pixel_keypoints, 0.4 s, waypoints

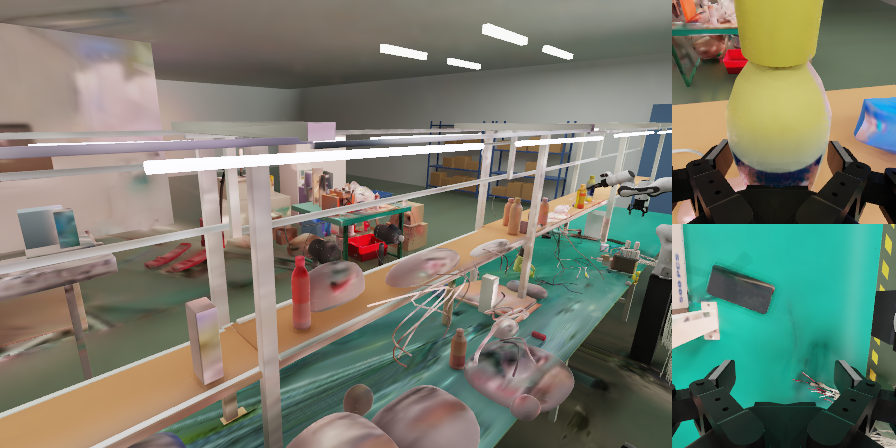R 2797 -81 3373, -1 96 29, 64 23 -73, 85. L 2282 -319 3246, -44 28 86, 86 -14 49, 81. Camera 1160, 0 -96 -27

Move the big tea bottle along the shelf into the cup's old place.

L767440500753446496750448504
